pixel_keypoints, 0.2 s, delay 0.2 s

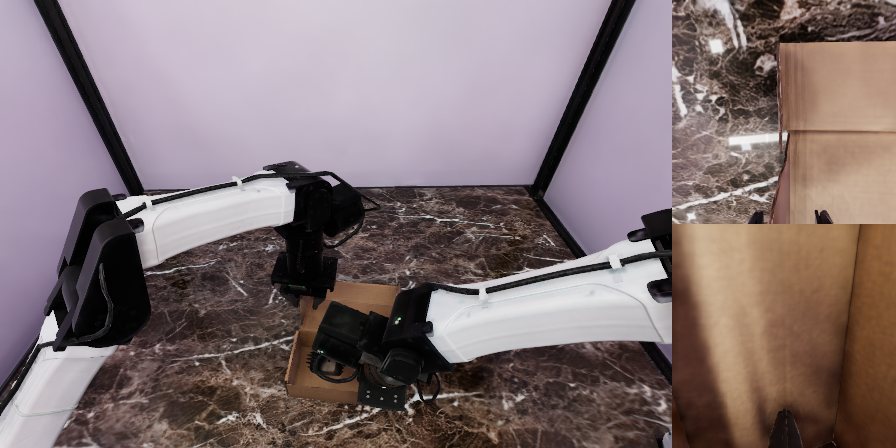R 65 248 576, -4 47 88, 15 -87 47, 0. L -54 141 627, -4 76 64, 99 11 -6, 26. Camera 580, -1 -76 -65

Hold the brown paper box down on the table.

R551719505537739504538719504 L469546501485618501457613501
